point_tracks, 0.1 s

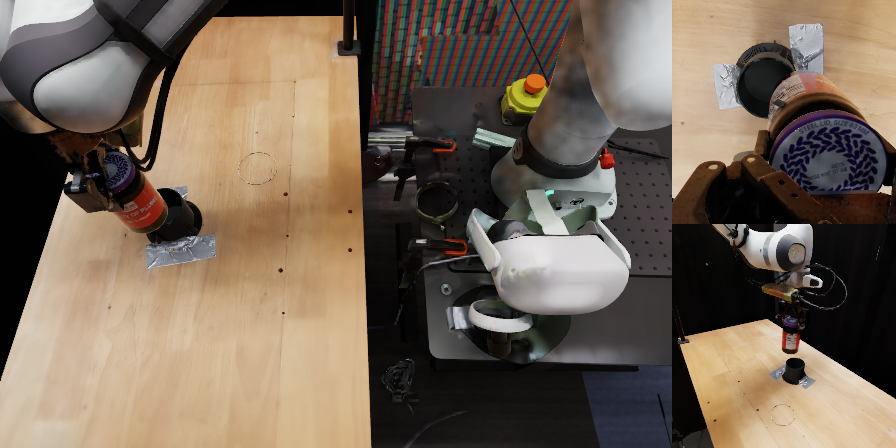R -314 -56 621, 1 46 89, 13 88 -45, 71. Camera 725, -1 -46 -89
0: (72.2, 131.5, 0.514)
1: (121.4, 159.6, 0.641)
2: (114.8, 212.9, 0.600)

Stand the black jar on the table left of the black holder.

0: (57.1, 154.6, 0.489)
1: (108.3, 191.2, 0.607)
2: (107.4, 222.9, 0.584)
